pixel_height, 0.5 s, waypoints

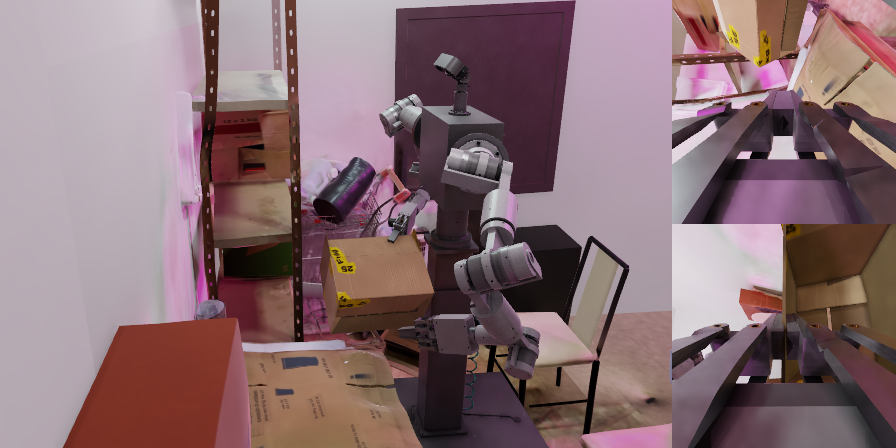R 186 732 1837, -41 18 -89, -7 97 23, 2. L 185 812 1379, -71 34 62, 20 94 -28, 0. Camera 1060, 0 34 94, 100 0 0

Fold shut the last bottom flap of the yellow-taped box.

R376242266513503498498 L404332249500500500500
